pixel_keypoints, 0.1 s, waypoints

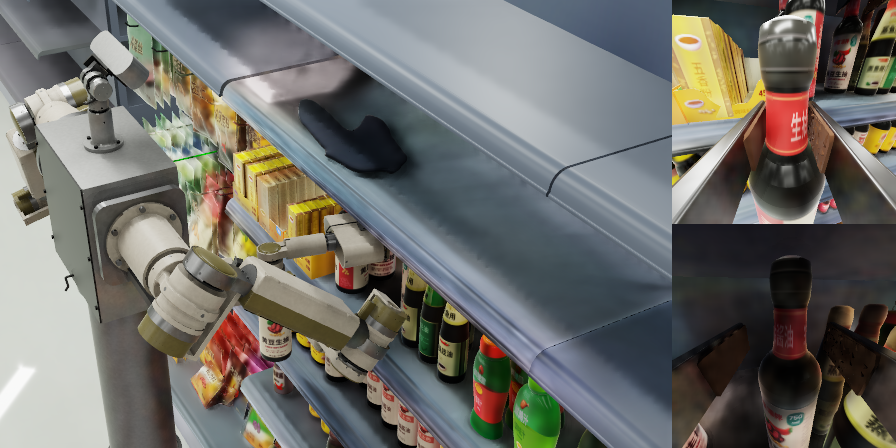R 155 11 2116, 96 -15 23, 27 51 -82, 69. L -137 115 2298, 97 -12 22, 25 51 -82, 33. Camera 1343, 0 -85 -53

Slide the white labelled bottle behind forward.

R522521500570493499585523502 L386588500439581506438573494
